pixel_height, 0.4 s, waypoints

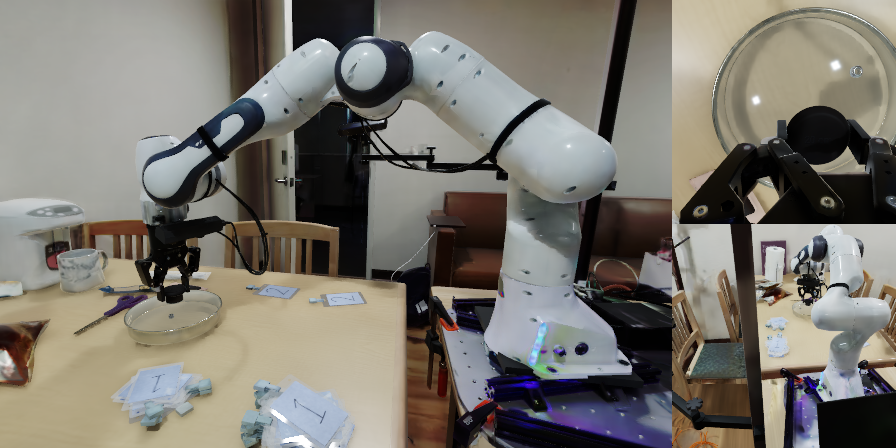R -370 336 725, 1 100 0, -56 0 -83, 56. Camera 417, 0 23 97, 100 -1 0

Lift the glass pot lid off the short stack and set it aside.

R174292081500500500533
